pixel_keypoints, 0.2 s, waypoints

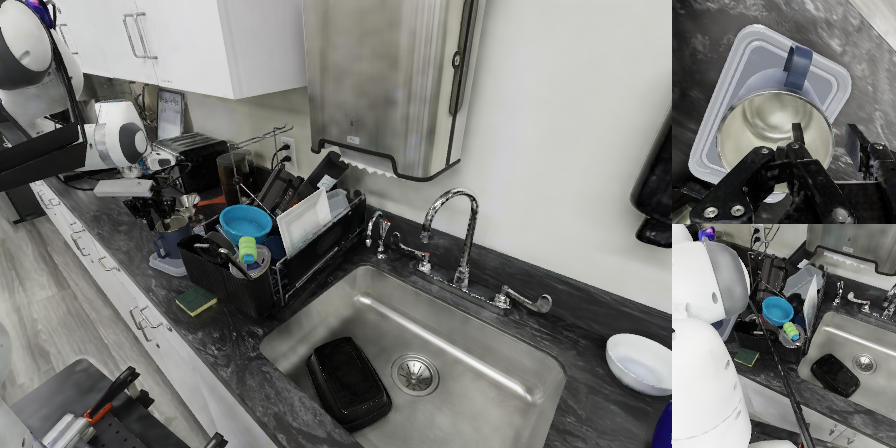R -508 6 952, 3 84 54, -100 0 5, 39. Camera 740, -3 -86 -51

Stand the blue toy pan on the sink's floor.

R308415451336476455308476454
